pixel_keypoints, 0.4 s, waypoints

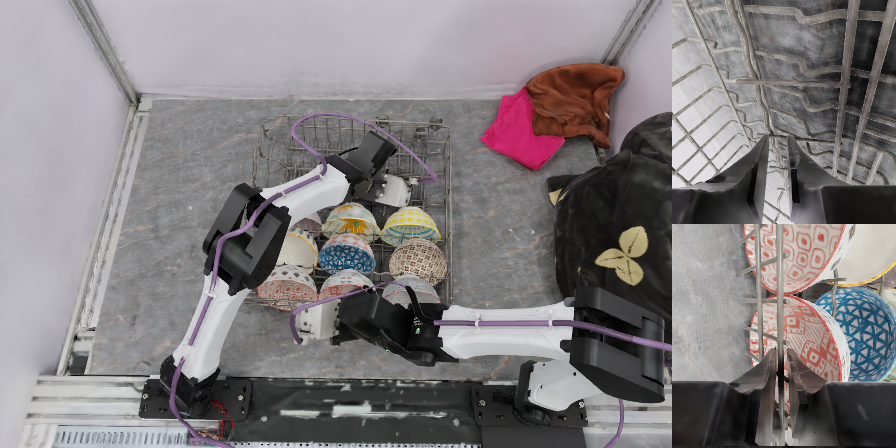R 12 152 927, -60 -10 80, 7 -99 -8, 11. L 33 -108 1119, 16 -10 98, -21 97 14, 14. Camera 978, -2 -48 -88

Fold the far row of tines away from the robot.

R549644500506628500507612501 L510424471517432475520405471
